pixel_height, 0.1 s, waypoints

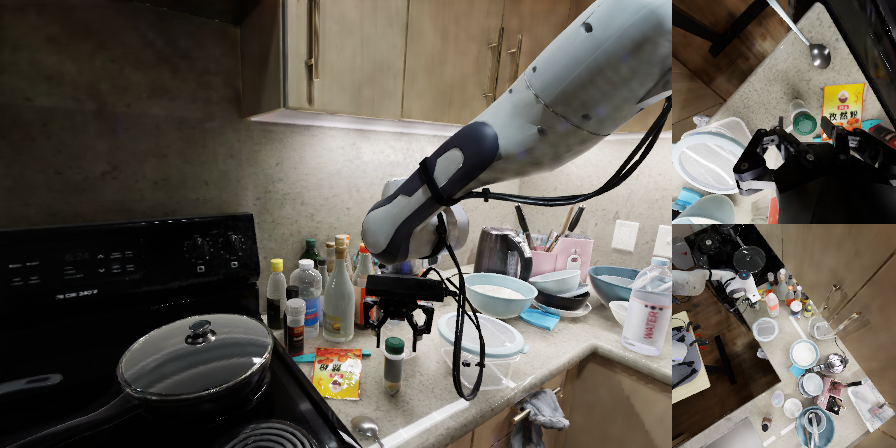R 134 384 615, 2 100 -1, -98 2 19, 69. Camera 490, 0 20 98, 100 -2 0

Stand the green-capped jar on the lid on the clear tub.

R394346105500500502449
